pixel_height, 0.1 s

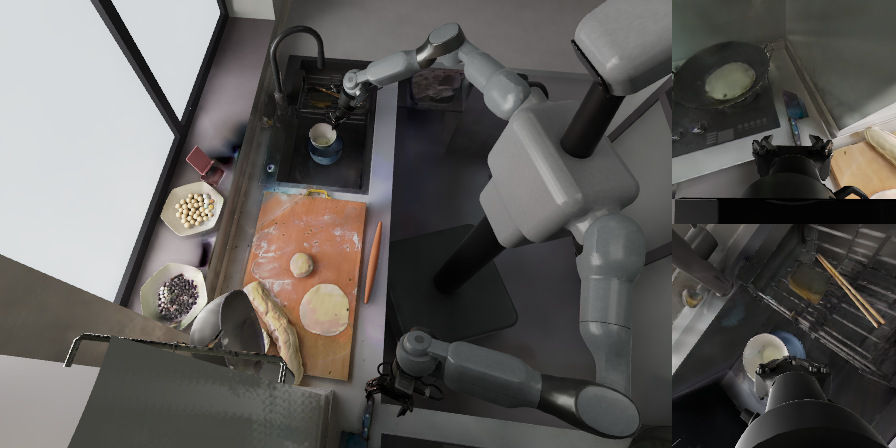R -13 1313 1094, -31 95 6, 82 23 52, 3. L 130 1137 -31, -20 87 -46, -92 0 40, 89. Camera 1468, 0 90 43, 100 0 0

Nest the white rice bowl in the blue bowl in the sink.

R334135120500514499497 L383408331500500500501
